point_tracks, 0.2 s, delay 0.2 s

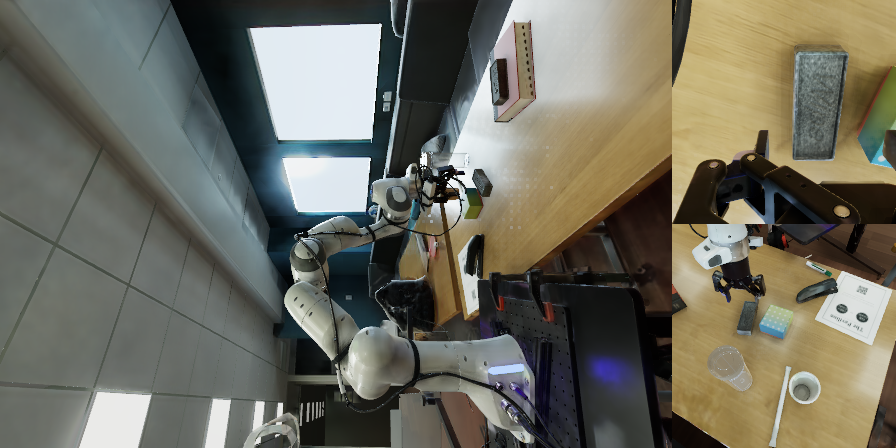R 474 -153 1224, 99 -10 6, 4 77 64, 88. Camera 514, -100 1 4
0: (430.8, 186.3, 1.216)
1: (465.0, 170.8, 1.189)
2: (458.9, 195.3, 1.258)

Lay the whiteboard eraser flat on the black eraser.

0: (438.6, 186.1, 1.218)
1: (472.3, 173.7, 1.199)
2: (466.9, 192.6, 1.253)
